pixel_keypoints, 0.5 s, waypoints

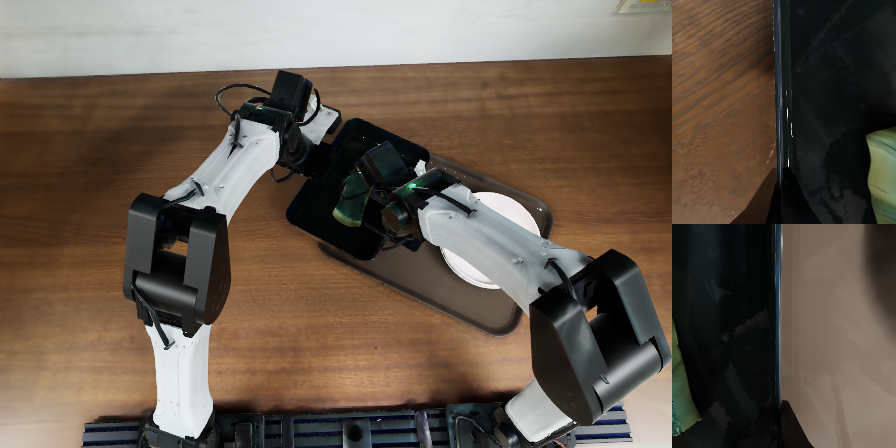R 102 3 774, 1 12 99, 86 50 -7, 3. L -31 -113 823, 34 11 94, 86 38 -35, 3. Camera 790, 0 -36 -93

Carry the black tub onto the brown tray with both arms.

R596501482576505485585511486 L481403476508422483500419480
